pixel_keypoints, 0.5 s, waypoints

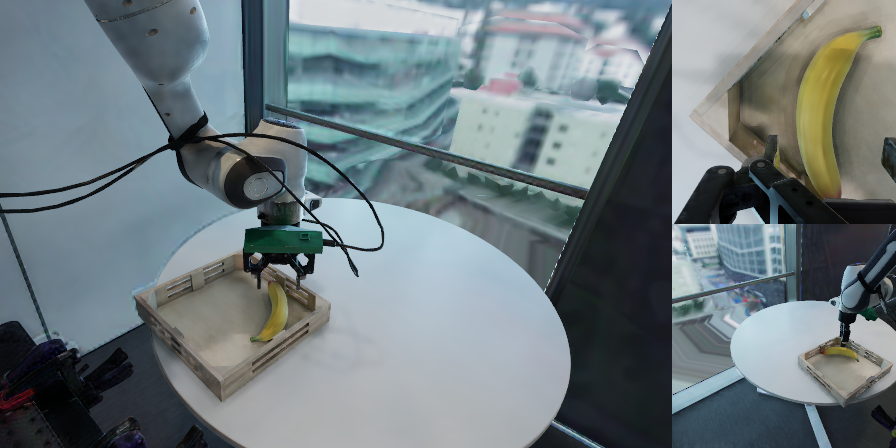R -121 131 786, -9 87 48, -99 -4 -12, 72. Camera 587, 9 -88 -47

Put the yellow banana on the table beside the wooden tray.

R445560547464627543424627543
